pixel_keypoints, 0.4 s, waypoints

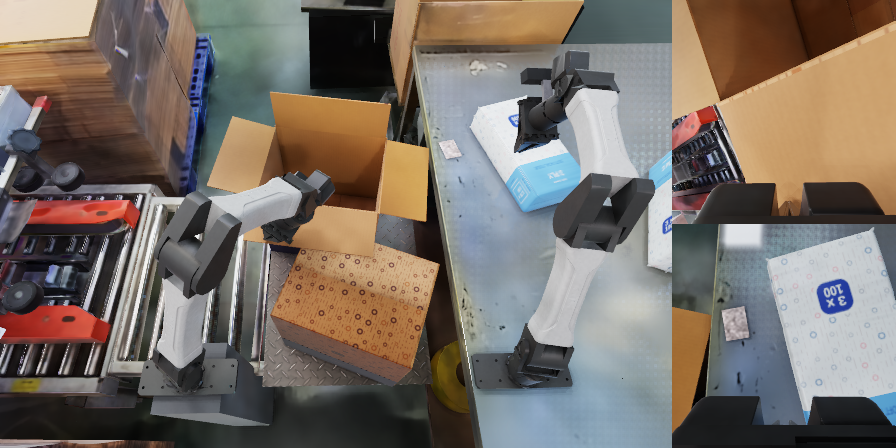R 438 -179 948, -10 9 99, 99 -1 10, 8. L -172 33 973, -41 14 90, 76 60 25, 0. Camera 1212, 0 -48 -88

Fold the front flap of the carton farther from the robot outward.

R735381509700406510714409505 L444514504430517502424510500
